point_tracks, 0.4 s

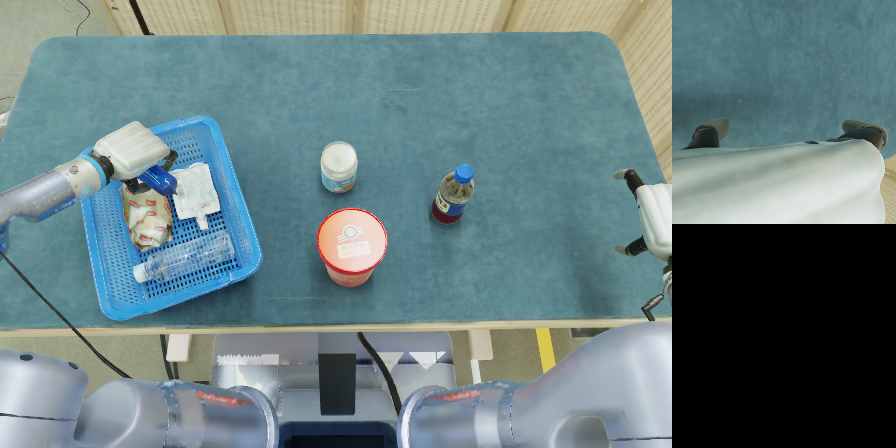R 457 -17 753, -13 -2 99, -6 -100 -3, 104, tips -5 74 138, -12 162 141, -21 84 90, -36 87 74, -51 84 64. L -335 -84 874, 9 48 87, 61 -72 33, 29, tips 9 95 117, 29 121 145, 29 83 90, 42 89 75, 56 85 62. Camera 841, 1 -43 -90
0: (687.1, 213.7, 0.634)
1: (623.5, 252.2, 0.755)
2: (620.6, 174.7, 0.752)
3: (-0.005, 0.074, 0.138)
4: (-0.012, 0.162, 0.141)
5: (-0.021, 0.084, 0.090)
6: (-0.036, 0.087, 0.074)
7: (-0.051, 0.084, 0.064)
10: (124.1, 137.3, 0.769)
11: (164.9, 169.8, 0.882)
12: (145.4, 187.8, 0.866)
13: (0.009, 0.095, 0.117)
14: (0.029, 0.121, 0.145)
15: (0.029, 0.083, 0.090)
16: (0.042, 0.089, 0.075)
17: (0.056, 0.085, 0.062)

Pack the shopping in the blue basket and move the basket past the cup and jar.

10: (126.8, 147.8, 0.787)
11: (161.6, 183.4, 0.895)
12: (153.8, 190.7, 0.888)
